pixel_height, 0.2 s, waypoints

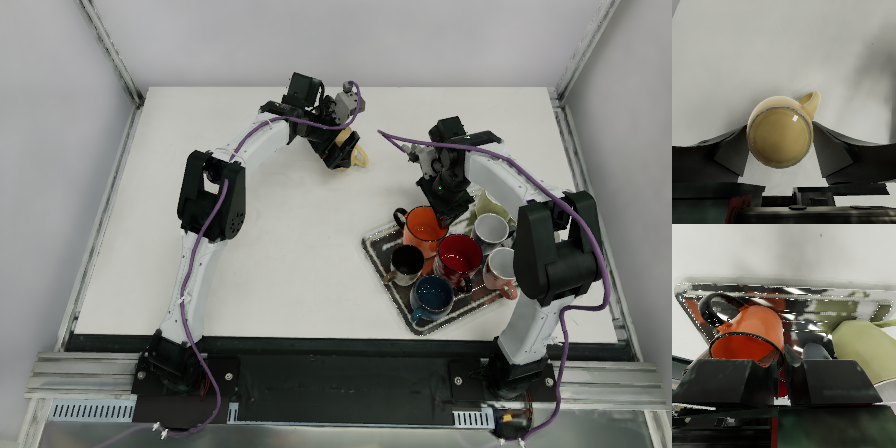R 212 871 497, -10 98 15, 89 2 46, 7. L -8 891 713, 65 69 31, 45 -3 -89, 91. Camera 940, -2 87 49, 100 2 0

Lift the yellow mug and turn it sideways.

R442220071502500500493 L339147050502498500460
